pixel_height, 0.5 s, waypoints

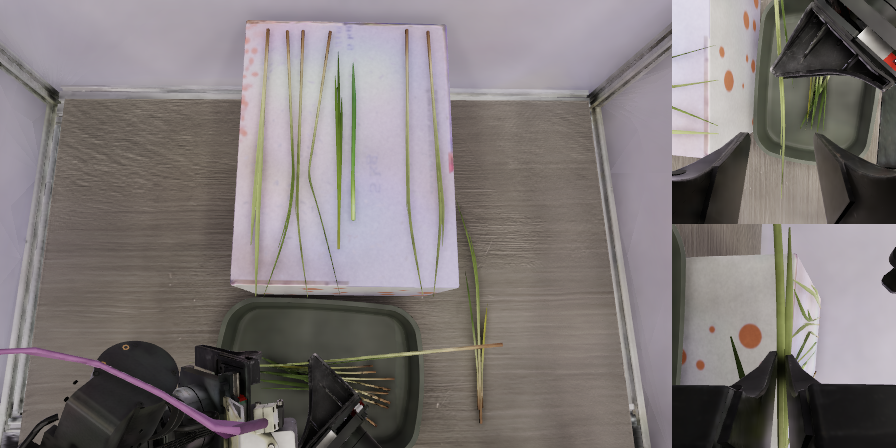R -19 604 -64, -71 23 67, -6 -96 26, 6. L -82 523 -72, 69 71 14, 4 16 -99, 51. Camera 851, 2 98 21, 100 -2 0

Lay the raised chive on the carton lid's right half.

R299374279509496506497 L259373295499500500501
